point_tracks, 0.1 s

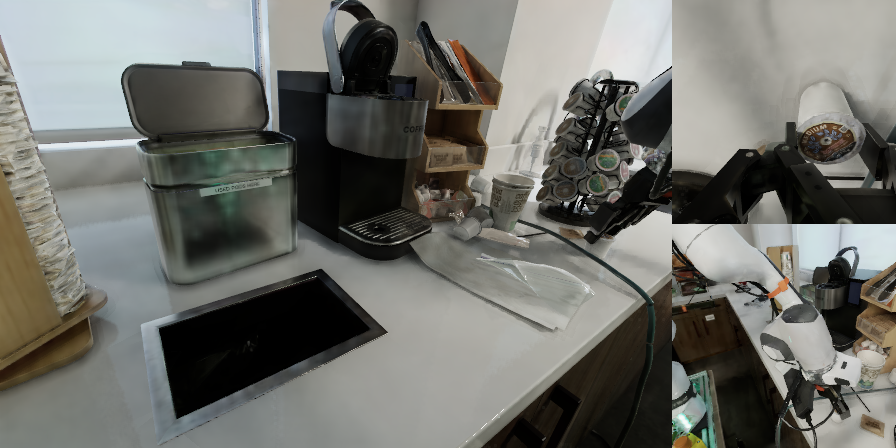R 548 25 676, -14 71 69, -94 12 -32, 49. Camera 329, 4 -90 -42
0: (645.5, 191.2, 0.593)
1: (610.5, 234.1, 0.687)
2: (587.9, 238.4, 0.665)

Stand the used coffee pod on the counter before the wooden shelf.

0: (644.7, 193.1, 0.595)
1: (603.9, 236.9, 0.682)
2: (594.4, 238.8, 0.673)
